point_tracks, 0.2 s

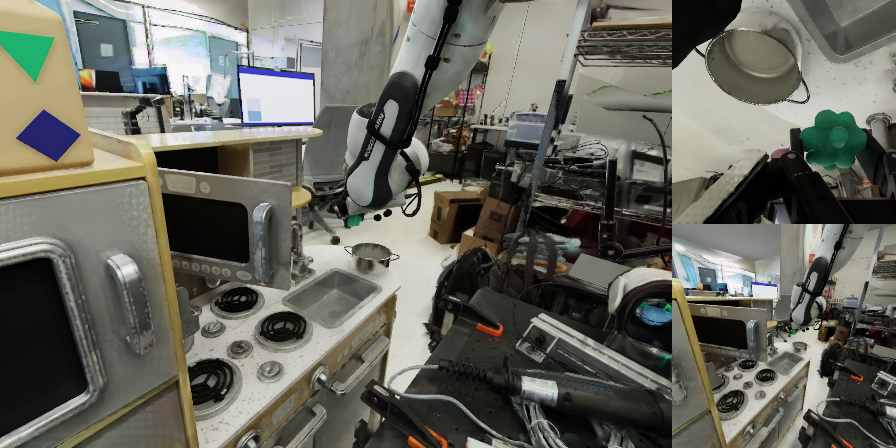R 48 -15 902, -7 60 80, -95 19 -23, 39. Camera 511, 5 -93 -36
0: (358.6, 188.7, 0.806)
1: (363.4, 216.6, 0.908)
2: (343.1, 220.7, 0.895)

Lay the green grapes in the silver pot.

0: (366.3, 192.2, 0.845)
1: (364.4, 222.8, 0.936)
2: (357.8, 223.8, 0.932)
